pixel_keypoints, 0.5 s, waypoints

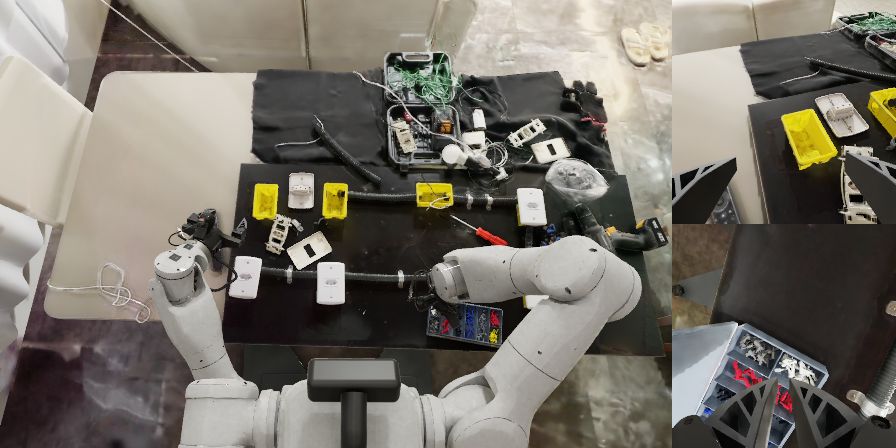R 276 225 1168, 1 46 89, -31 -84 44, 10. L -283 -16 1139, 23 -51 83, 96 27 -10, 90. Camera 1248, 1 -35 -94

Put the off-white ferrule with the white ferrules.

R549606516549623522542617515
